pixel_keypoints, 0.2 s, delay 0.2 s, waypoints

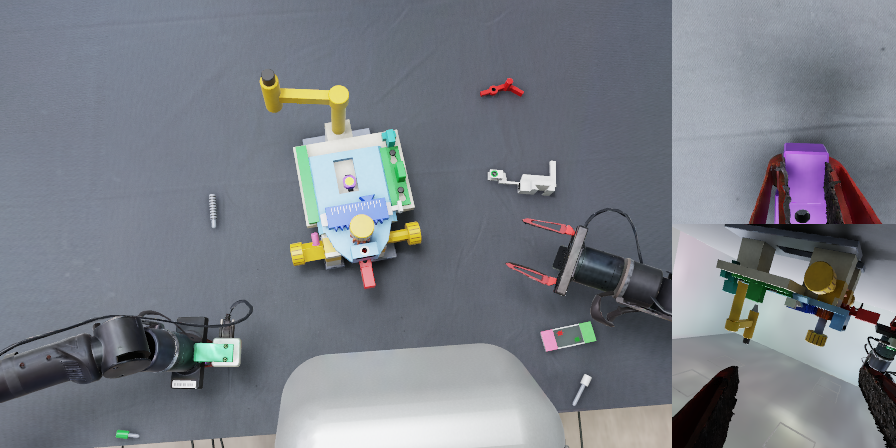R 293 32 913, -90 -32 29, -31 95 5, 63. L -206 218 981, 33 25 91, -3 97 -25, 21. Camera 1035, 0 -26 -97

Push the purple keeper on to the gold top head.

R768569500697491500678571500 L332687485375702489376684483
